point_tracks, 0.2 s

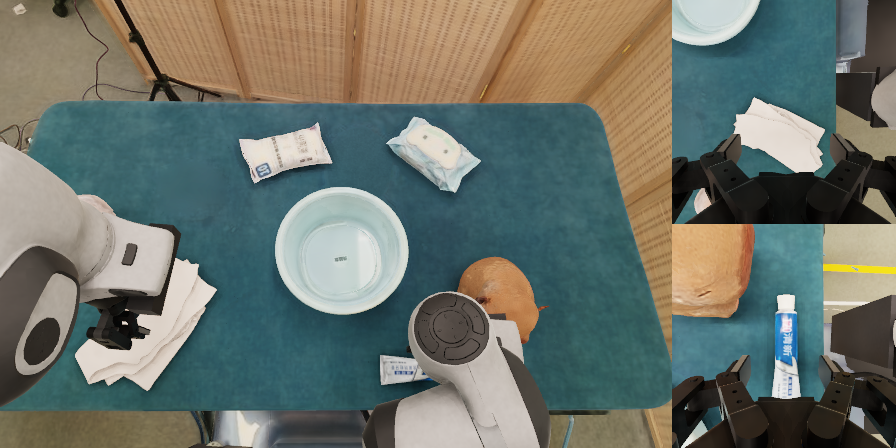R 185 228 675, 24 40 89, -1 91 -41, 65. L -252 99 552, -1 40 92, -7 91 -40, 85. Camera 849, 1 -36 -93
0: (448.3, 352.9, 0.569)
1: (445.0, 335.0, 0.692)
2: (450.3, 389.0, 0.658)
10: (104.7, 270.7, 0.442)
11: (139.8, 336.5, 0.531)
12: (159.7, 260.1, 0.573)

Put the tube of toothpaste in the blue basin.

0: (435.7, 357.3, 0.591)
1: (437.8, 339.6, 0.713)
2: (442.7, 390.8, 0.679)
